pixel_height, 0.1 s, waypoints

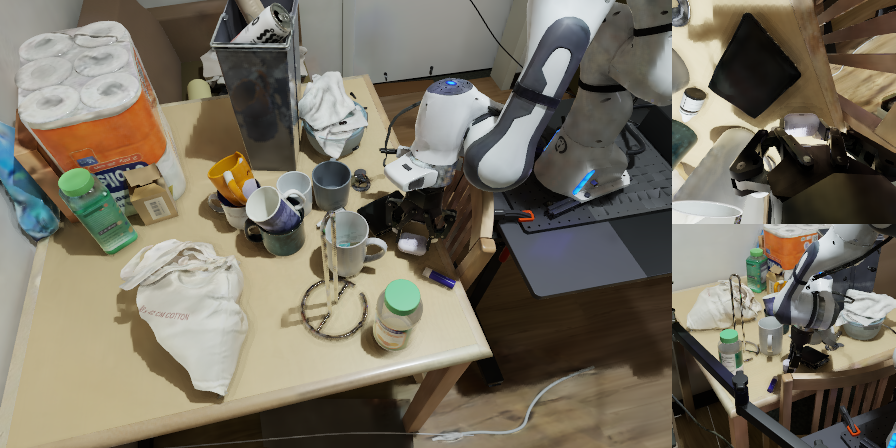R 156 769 515, -7 97 -24, 95 0 -30, 60. Camera 802, -1 81 59, 100 1 0

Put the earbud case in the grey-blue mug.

R418244020499492500460
